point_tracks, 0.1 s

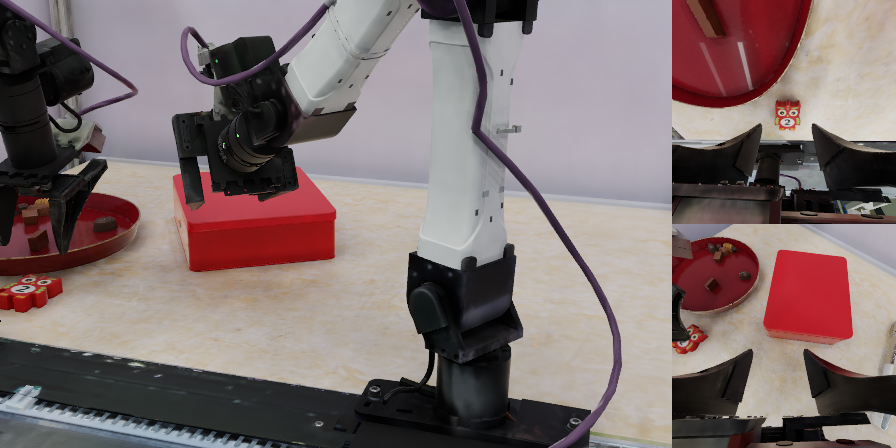R -133 -38 1076, -34 13 93, 92 -13 36, 80. L -367 16 1077, 7 85 51, 95 10 -30, 79. Camera 435, 0 -95 -32
0: (252.2, 175.4, 0.964)
1: (186.5, 197.5, 1.058)
2: (266.2, 188.1, 1.094)
10: (9.9, 148.9, 1.016)
11: (70.6, 241.3, 1.063)
12: (1.8, 233.0, 1.092)

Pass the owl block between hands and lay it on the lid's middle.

0: (250.0, 170.1, 0.953)
1: (182.3, 179.1, 1.047)
2: (262.5, 170.6, 1.083)
10: (9.0, 150.4, 1.015)
11: (69.9, 242.7, 1.062)
12: (0.9, 233.9, 1.092)
